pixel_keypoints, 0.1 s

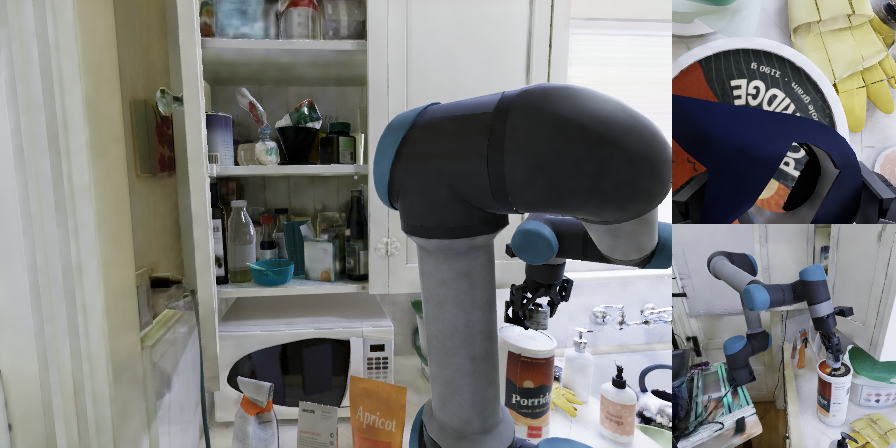R 475 212 817, 11 91 39, 98 -15 9, 52. Camera 609, -1 -99 -11

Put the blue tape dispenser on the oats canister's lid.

R706574502693642504705638500
